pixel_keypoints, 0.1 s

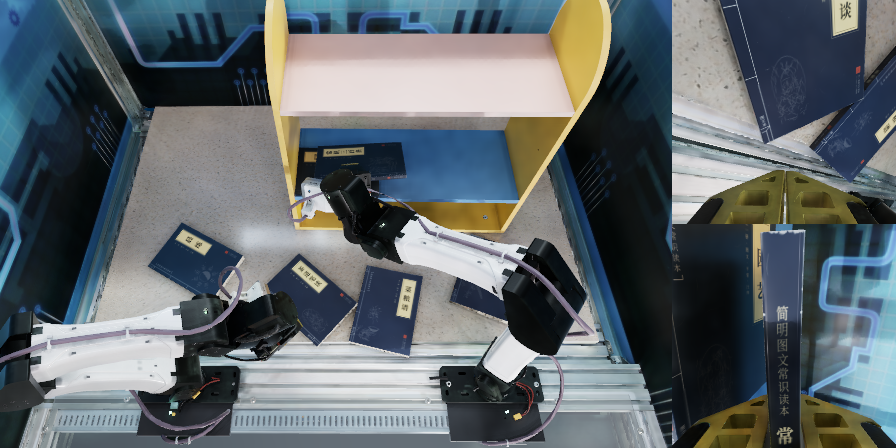R 30 -102 896, -6 -60 80, -6 -79 -60, 8. L -84 207 865, 44 18 88, 69 -69 -20, 0. Camera 945, -1 -50 -86

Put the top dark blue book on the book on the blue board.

R515465514509423510508410517 L422659500462650499453662501
